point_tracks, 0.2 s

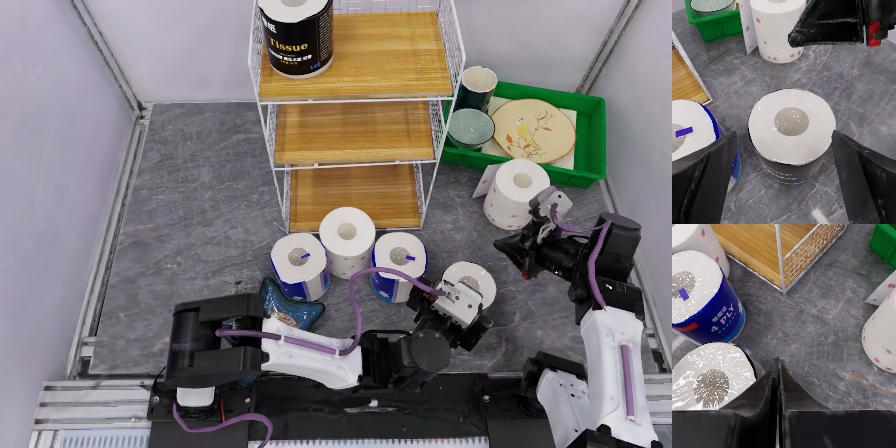R 298 33 876, -63 -42 66, 75 -55 36, 0. L 209 122 834, 58 -66 48, 81 51 -28, 75. Camera 956, -3 -49 -87
0: (563.2, 274.8, 0.797)
1: (497.5, 245.6, 0.872)
2: (504.5, 239.3, 0.879)
10: (423.0, 349.2, 0.777)
11: (482.2, 310.2, 0.821)
12: (433.3, 279.7, 0.848)

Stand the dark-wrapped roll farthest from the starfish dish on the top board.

0: (559.1, 282.2, 0.805)
1: (492.3, 256.1, 0.879)
2: (498.7, 249.6, 0.887)
10: (425.4, 352.4, 0.774)
11: (484.5, 312.2, 0.818)
12: (434.3, 282.3, 0.847)
